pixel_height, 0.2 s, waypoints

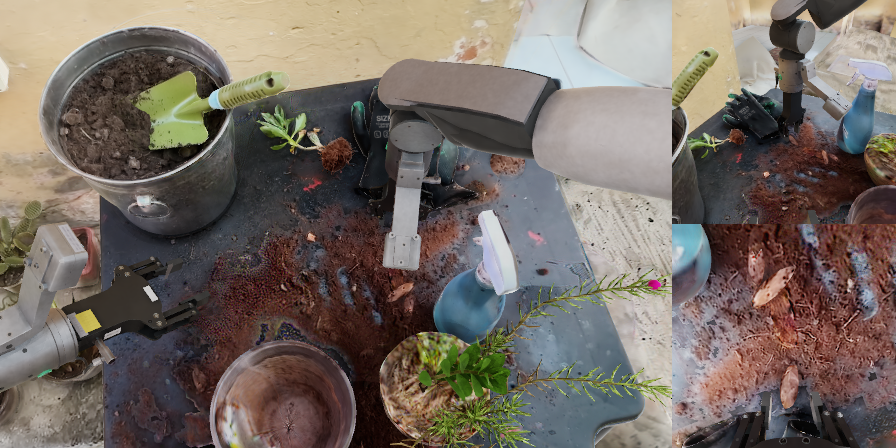R 92 823 420, 0 100 0, -99 0 15, 37. L -175 663 254, 69 47 55, 63 0 -78, 48. Camera 860, 0 89 45, 100 0 0

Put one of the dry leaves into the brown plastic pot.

R397218037500501499501 L129266204500490501501
